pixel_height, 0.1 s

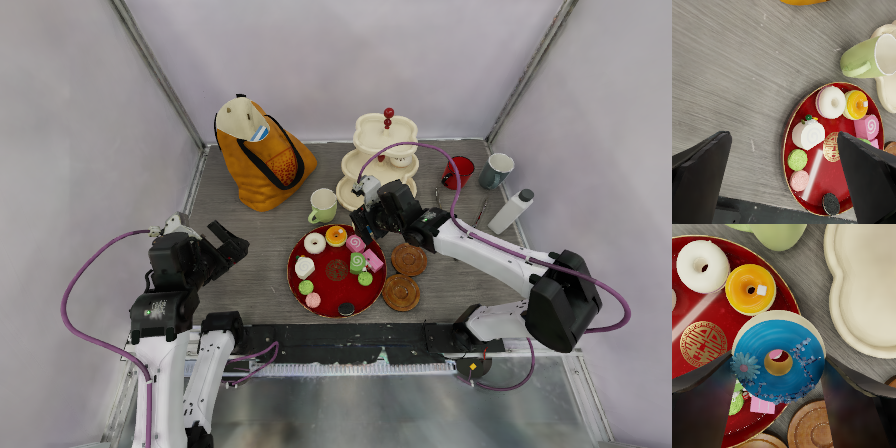R 66 705 401, -53 66 54, 71 0 70, 63. L -275 636 289, -1 60 80, 80 -47 37, 86. Camera 854, -2 87 50, 100 2 0

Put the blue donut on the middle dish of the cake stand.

R377210176511529509489 L229252217500500500500
